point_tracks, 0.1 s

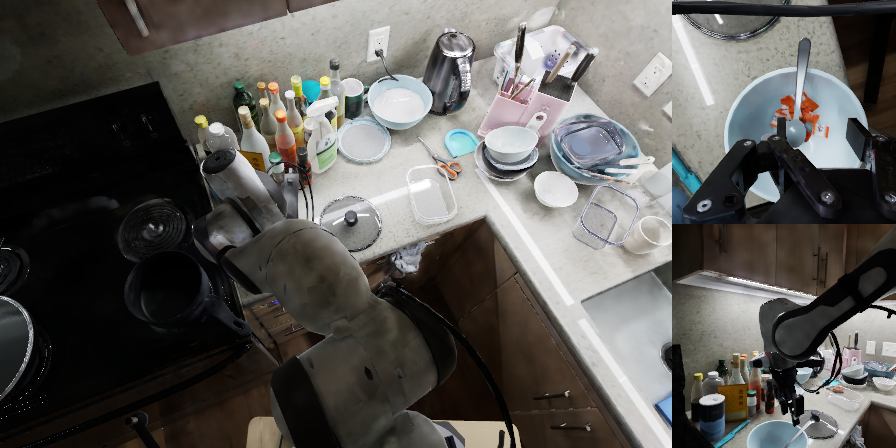R -149 36 1003, 21 44 87, 5 89 -46, 55. Camera 1211, 0 -46 -89
0: (261.3, 216.7, 0.898)
1: (279.1, 224.8, 1.020)
2: (278.6, 250.9, 0.986)

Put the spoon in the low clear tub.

0: (262.7, 217.6, 0.911)
1: (280.0, 228.7, 1.029)
2: (279.6, 247.9, 1.003)
